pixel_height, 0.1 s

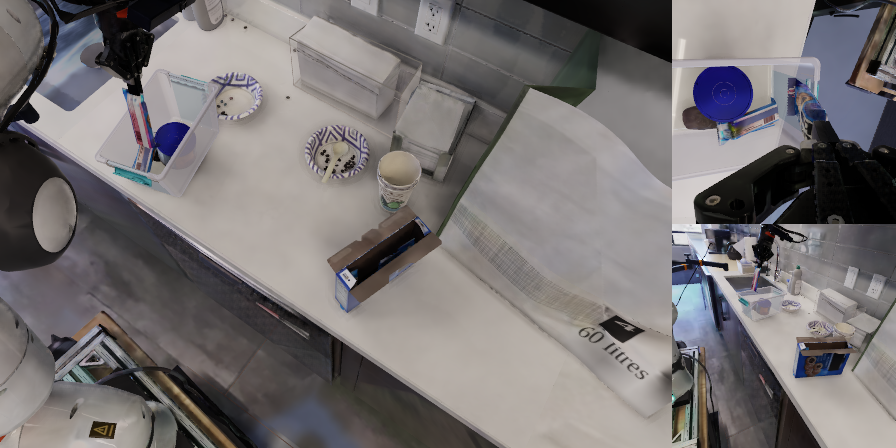R -354 652 604, -9 95 -30, -32 -31 -89, 1. Camera 949, 1 89 45, 100 -1 0

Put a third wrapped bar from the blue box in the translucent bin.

R118078298497496504499
